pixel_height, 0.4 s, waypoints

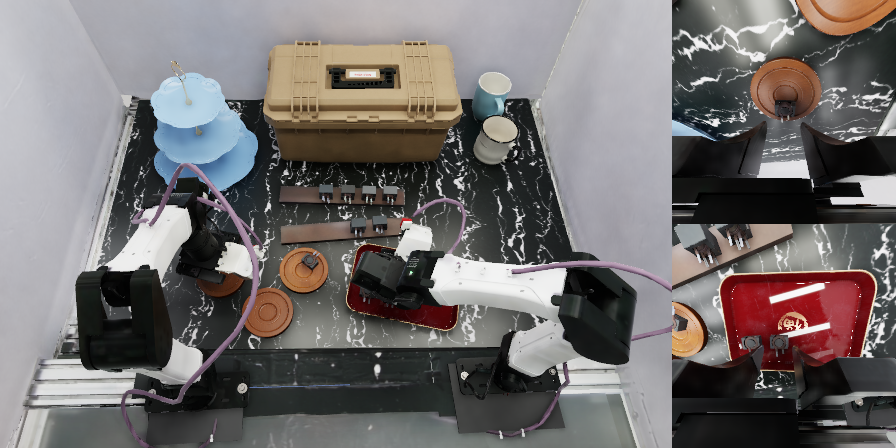R 124 889 348, 8 83 56, 98 5 -21, 46. L -277 890 406, 14 99 2, -28 6 -96, 54. Camera 946, 0 87 49, 100 0 0

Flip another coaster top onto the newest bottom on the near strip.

R396287053503499497501 L207262056501500500501
